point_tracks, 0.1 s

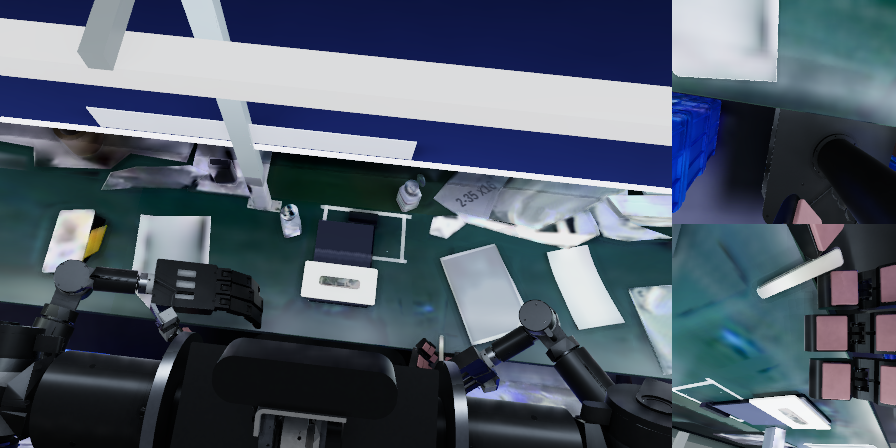R 261 353 1378, -8 52 85, -99 -17 1, 17, tips -21 94 158, -31 114 143, -40 128 115, -37 147 90. L -318 238 1231, 37 92 8, -53 29 -79, 117, tips -33 -93 162, 55 -217 211, 50 -243 185, 42 -260 153. Camera 1405, 2 -34 -94
0: (446.4, 342.8, 1.276)
1: (441.6, 358.9, 1.378)
2: (427.6, 356.5, 1.378)
3: (-0.021, 0.094, 0.158)
4: (-0.031, 0.114, 0.143)
5: (-0.040, 0.128, 0.115)
6: (-0.037, 0.147, 0.090)
10: (181.2, 278.3, 1.221)
11: (179.0, 338.2, 1.177)
12: (222.0, 312.5, 1.285)
13: (-0.033, -0.093, 0.162)
14: (0.055, -0.217, 0.211)
15: (0.050, -0.243, 0.185)
16: (0.042, -0.260, 0.153)

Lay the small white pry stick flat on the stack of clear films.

0: (446.4, 342.5, 1.272)
1: (441.4, 358.7, 1.374)
2: (427.6, 356.3, 1.374)
3: (-0.022, 0.093, 0.158)
4: (-0.031, 0.114, 0.144)
10: (181.3, 278.3, 1.221)
11: (179.1, 338.2, 1.177)
12: (222.0, 312.5, 1.285)
13: (-0.032, -0.093, 0.162)
14: (0.056, -0.217, 0.211)
